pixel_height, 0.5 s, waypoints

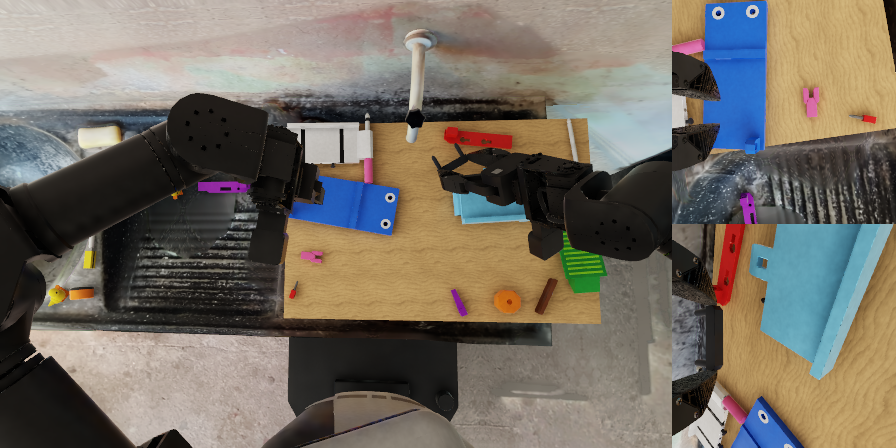R 162 788 208, -47 79 39, -83 -24 -50, 65. L -124 744 141, -1 100 1, -98 -1 19, 22. Camera 890, -9 99 12, 100 9 0

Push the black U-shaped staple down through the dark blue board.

R415189110459532539459 L305197146500500500501
